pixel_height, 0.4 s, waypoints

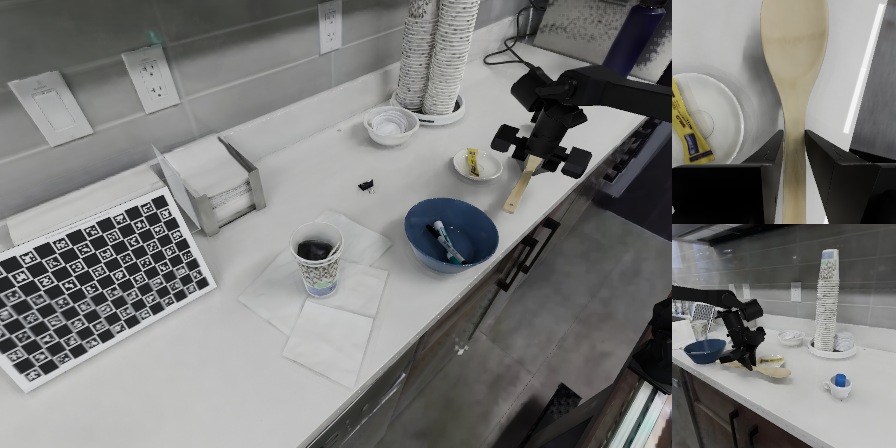R 446 508 654, 17 95 28, 82 2 -57, 15. Camera 563, 0 73 69, 100 0 0

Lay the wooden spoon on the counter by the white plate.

R532172054499502500485
